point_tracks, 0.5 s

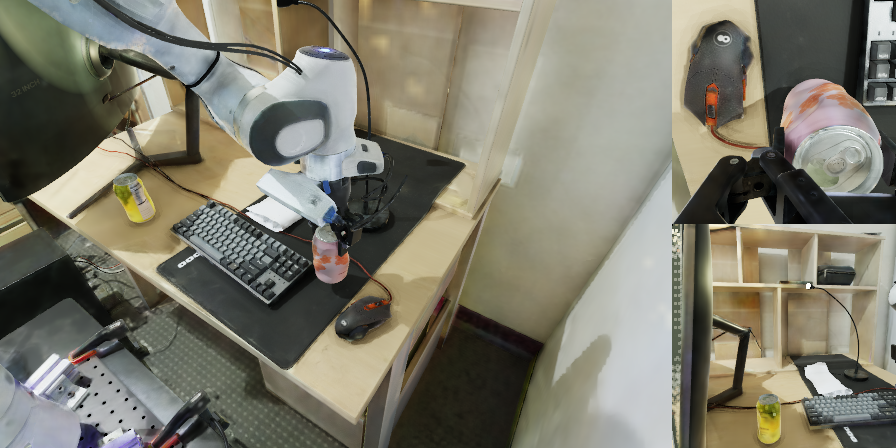R -12 36 714, 1 76 65, -73 -44 52, 65. Camera 624, -1 -76 -65
0: (328.5, 191.5, 0.636)
1: (346.3, 253.6, 0.692)
2: (314.1, 232.9, 0.736)

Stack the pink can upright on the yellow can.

0: (314.4, 168.5, 0.613)
1: (334.4, 234.5, 0.669)
2: (302.3, 214.4, 0.713)
